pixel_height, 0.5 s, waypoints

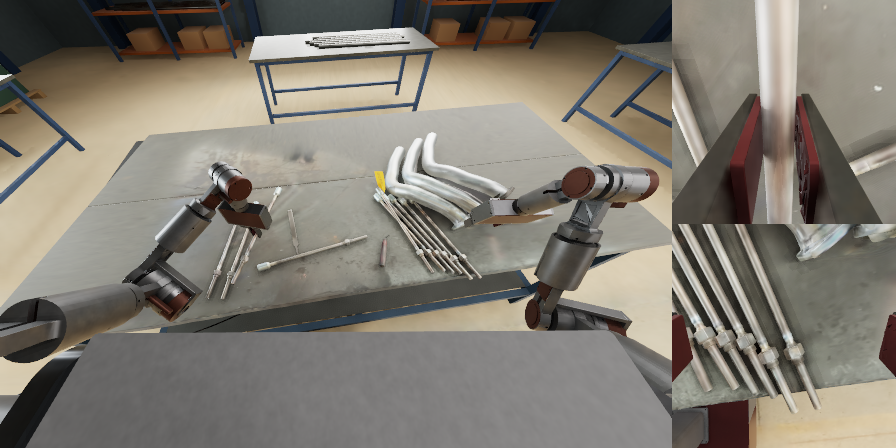R 459 563 411, 1 93 37, 100 -1 0, 84. L -314 681 457, 1 100 1, 98 -1 -20, 13. Base. Head 0 54. Camera 766, -1 81 59, 100 2 0

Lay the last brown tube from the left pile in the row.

L254244035500481501487 B500500501 E500499
